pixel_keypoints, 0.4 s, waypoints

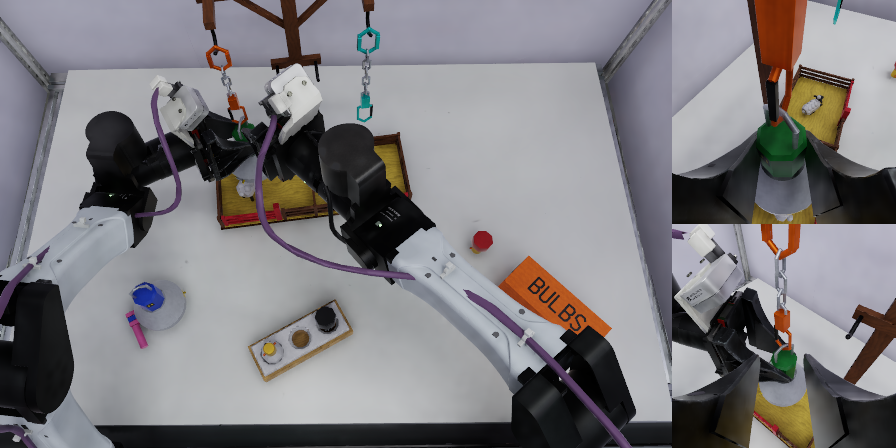R -100 -133 698, -70 -64 33, 72 -65 25, 40. L -138 -136 814, 87 -44 23, 49 80 -35, 37. Camera 899, -2 -37 -93

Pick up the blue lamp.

R487433502407374502443330504 L339417498424402492399337506
